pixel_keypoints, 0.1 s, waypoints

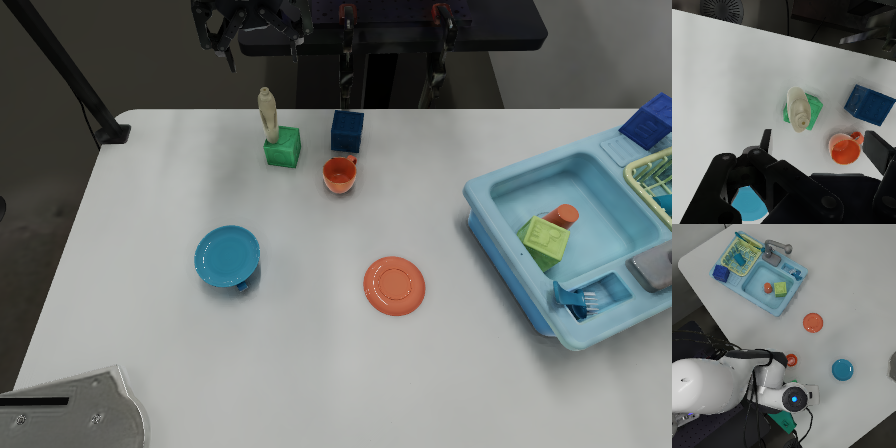R -106 -236 537, 2 45 90, 98 -19 8, 87. Camera 558, 0 -46 -89

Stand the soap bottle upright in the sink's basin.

R404141493387273491458257496
